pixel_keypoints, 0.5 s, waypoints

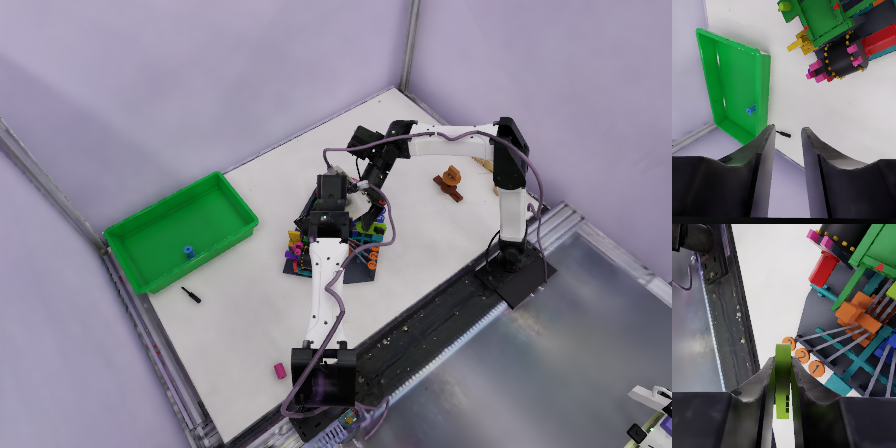R 68 2 1062, -46 87 16, -30 -33 90, 12. L -67 10 959, -18 -7 98, 59 79 17, 26. Camera 1055, 0 -55 -83

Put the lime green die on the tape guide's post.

R544426510523489490518487480 L534502525527514522531476526
